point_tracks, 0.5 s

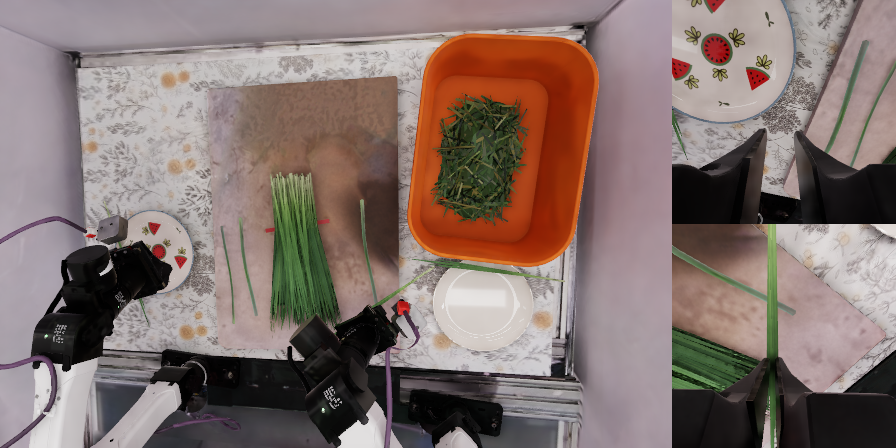R 61 176 758, 43 -38 82, 60 80 6, 7. L -363 88 804, 2 -42 91, 95 -28 -15, 21. Camera 872, -15 8 -99
0: (341.8, 354.6, 0.659)
1: (363.2, 308.8, 0.757)
2: (371.4, 319.6, 0.759)
10: (132.0, 301.2, 0.695)
11: (169.4, 263.8, 0.801)
12: (151.9, 269.0, 0.807)

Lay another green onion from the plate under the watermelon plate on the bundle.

0: (286.0, 314.0, 0.661)
1: (297.2, 270.6, 0.765)
2: (309.9, 273.3, 0.763)
10: (67.7, 303.2, 0.739)
11: (108.5, 265.3, 0.843)
12: (92.1, 271.2, 0.849)
